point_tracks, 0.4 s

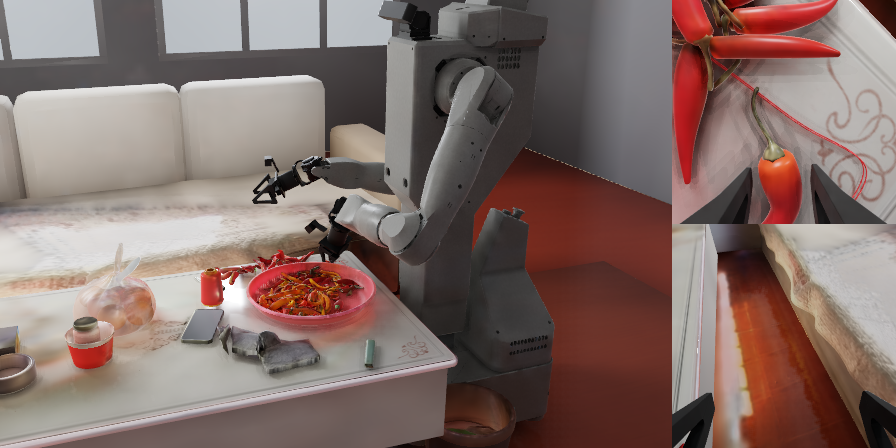R -262 -93 2301, -91 42 7, -9 -34 94, 89. L -22 117 2189, -25 76 60, 49 -43 76, 36. Camera 886, 0 -94 -34
0: (289.3, 180.4, 2.292)
1: (256.2, 200.9, 2.250)
2: (256.9, 190.8, 2.352)
10: (338.6, 232.6, 2.117)
11: (333.3, 257.3, 2.210)
12: (324.3, 265.7, 2.168)

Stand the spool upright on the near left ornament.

0: (289.3, 180.4, 2.292)
1: (256.2, 200.9, 2.250)
2: (256.8, 190.8, 2.352)
10: (338.9, 230.4, 2.111)
11: (333.7, 255.1, 2.204)
12: (324.4, 263.8, 2.160)
